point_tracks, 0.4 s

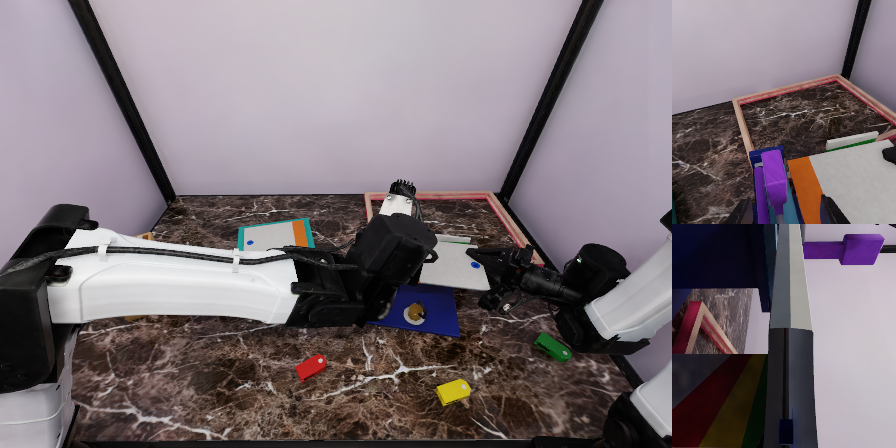R 276 63 586, -81 -37 45, 0 -77 -64, 5. L 107 20 501, 37 -36 86, 93 23 -30, 40. Camera 581, -1 -76 -65
0: (539.4, 282.3, 0.532)
1: (470.7, 259.3, 0.594)
2: (474.3, 250.7, 0.578)
10: (381.7, 269.9, 0.398)
11: (415.1, 239.7, 0.492)
12: (381.0, 231.4, 0.510)

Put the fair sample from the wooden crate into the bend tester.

0: (540.9, 282.6, 0.531)
1: (472.3, 258.3, 0.592)
2: (475.3, 251.4, 0.579)
10: (382.0, 270.7, 0.401)
11: (414.5, 241.1, 0.496)
12: (380.7, 232.7, 0.514)
